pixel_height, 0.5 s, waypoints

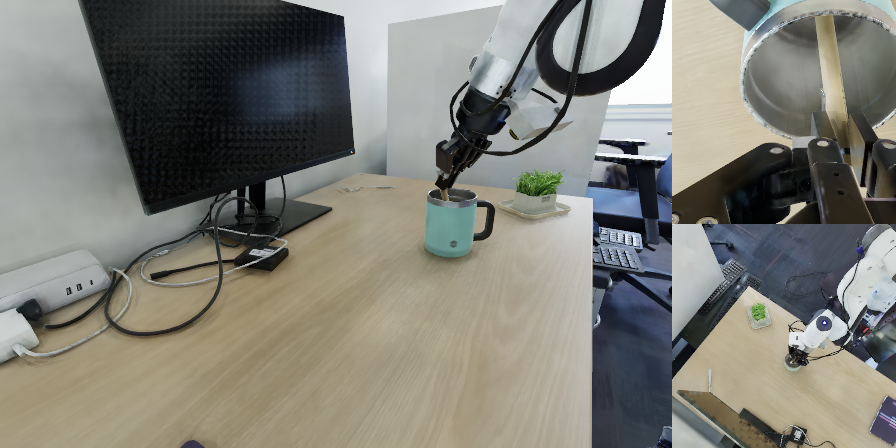R 196 164 588, -26 91 33, -79 -1 -61, 14. Camera 302, -2 38 93, 100 5 0

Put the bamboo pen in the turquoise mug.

R445187126500500500489
